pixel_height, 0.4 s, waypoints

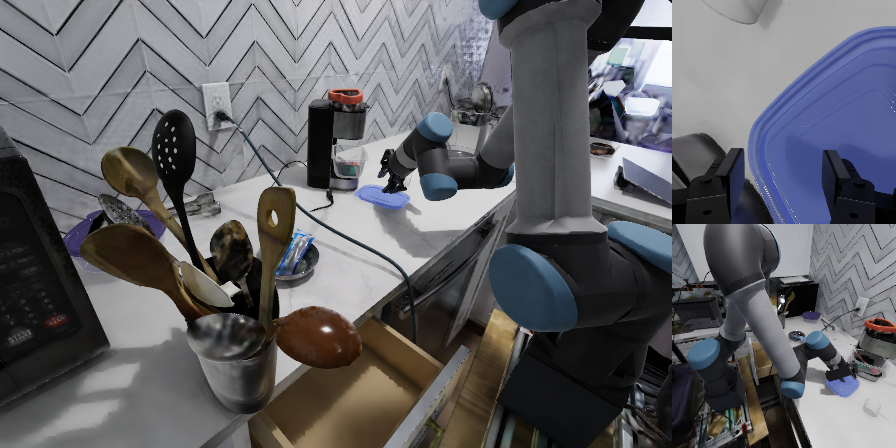R 176 412 923, -24 77 60, 28 64 -71, 43. Camera 463, 3 53 85, 100 -6 0

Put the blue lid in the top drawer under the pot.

R387188038499497500501
